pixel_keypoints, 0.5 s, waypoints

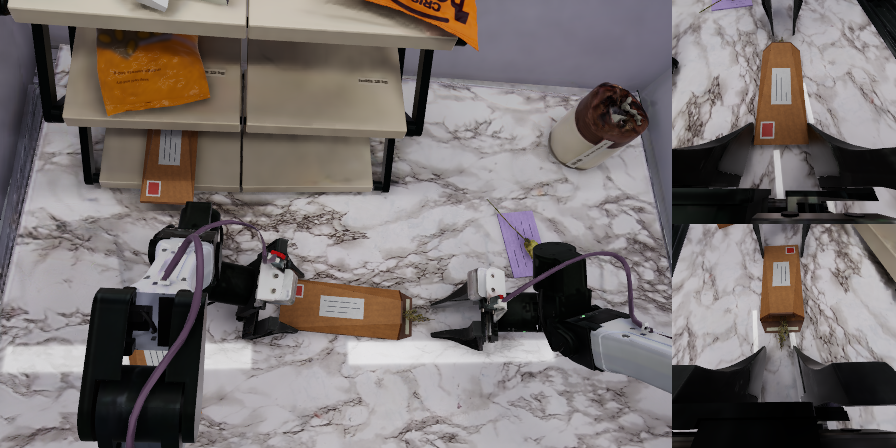R 162 148 870, -96 4 27, 6 -92 38, 41. L -63 122 852, 88 24 40, -8 93 -37, 80. Camera 858, 15 -35 -92

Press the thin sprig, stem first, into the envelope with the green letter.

R686640510607660507606617499 L385593495455656503462575497
